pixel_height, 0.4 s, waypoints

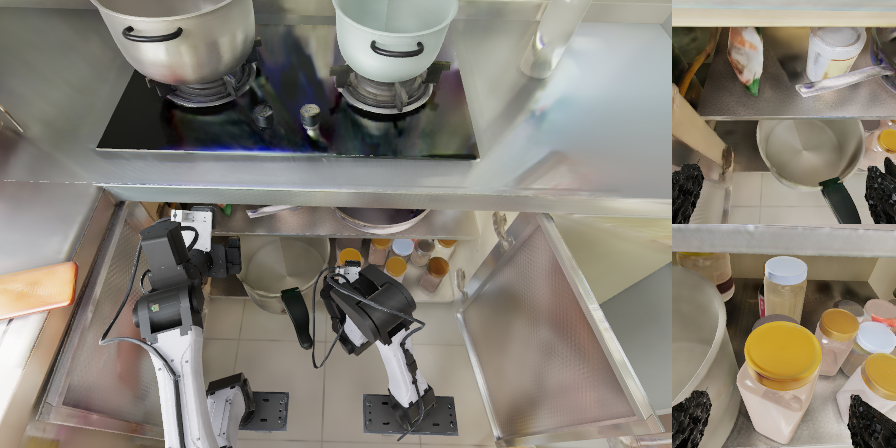R 45 973 451, 9 41 91, 100 -2 -9, 80. L -239 671 382, 4 59 81, 100 0 -4, 94. Camera 1218, 1 84 53, 100 -1 0

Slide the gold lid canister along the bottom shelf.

R350260212506500500506 L214241548
